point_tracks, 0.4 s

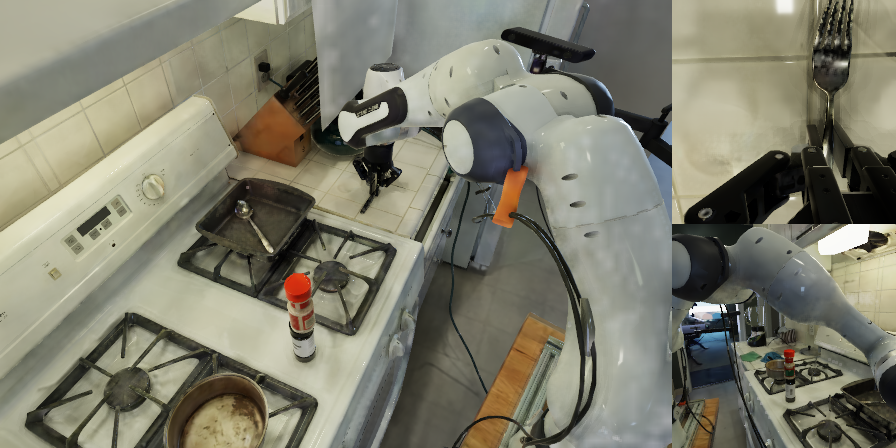R 106 -92 1167, 0 72 70, 89 32 -33, 15. Camera 777, 0 -71 -71
0: (378.1, 153.4, 1.084)
1: (369.3, 188.3, 1.173)
2: (381.1, 192.1, 1.162)

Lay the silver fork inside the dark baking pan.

0: (378.9, 154.3, 1.083)
1: (372.2, 189.5, 1.171)
2: (379.1, 191.7, 1.164)
